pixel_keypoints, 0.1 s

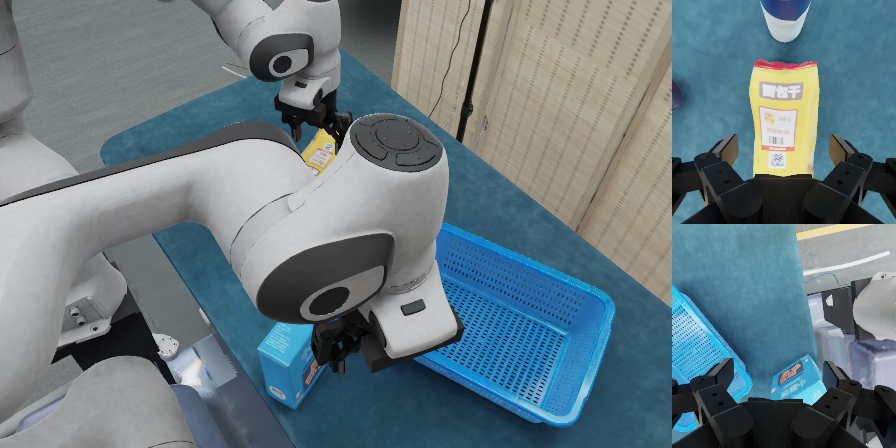R 46 148 675, 1 64 77, -93 28 -23, 85. L -37 -162 1184, 0 64 77, -91 -33 27, 85. Camera 947, 0 -64 -77

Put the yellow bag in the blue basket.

R545607500 L481312503460372502504393504
